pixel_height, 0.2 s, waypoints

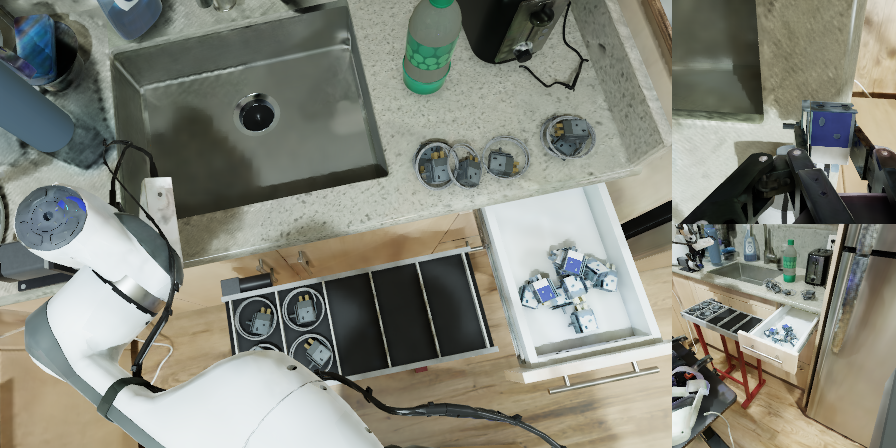R -398 773 163, -24 96 10, 17 15 -97, 36. Camera 850, -6 97 26, 100 6 0

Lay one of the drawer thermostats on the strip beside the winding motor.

R137246040500498501464
